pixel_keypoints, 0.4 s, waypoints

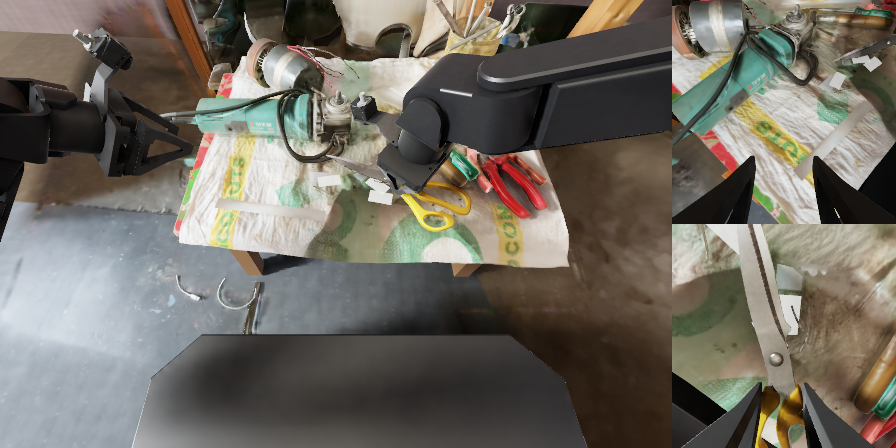R 105 -66 460, -2 37 93, 64 -71 30, 31. L -221 -117 413, 59 -10 80, 64 66 -39, 43. Base. Camera 431, -1 -50 -87

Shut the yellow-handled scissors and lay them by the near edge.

R578399543547478530553465516 L227352500353394498331355502
